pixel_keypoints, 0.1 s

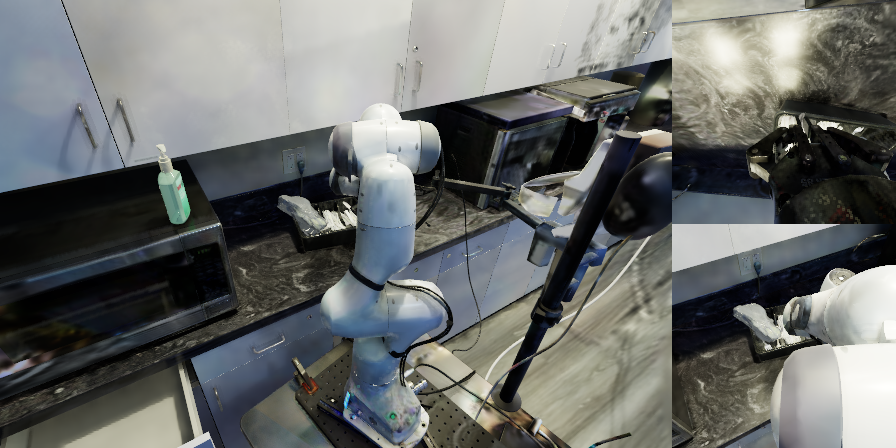R 111 -21 1354, -3 65 76, -89 33 -32, 12. Camera 1071, 1 -82 -57

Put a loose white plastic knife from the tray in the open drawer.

R533455489531486491527488494
